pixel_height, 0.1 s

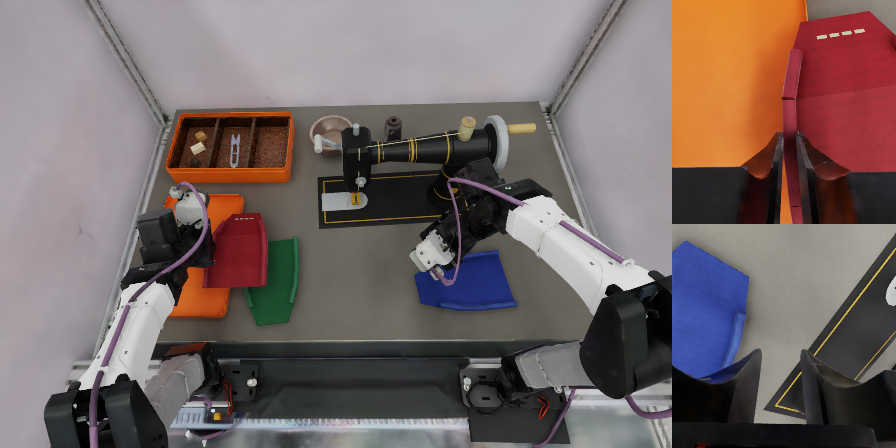R 183 744 365, -49 87 3, -59 -35 73, 33. L -312 767 382, 7 66 74, 99 1 -10, 11. Camera 858, -3 87 49, 100 4 0

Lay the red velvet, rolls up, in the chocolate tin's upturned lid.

R436244113500500500499 L183241097505514501489
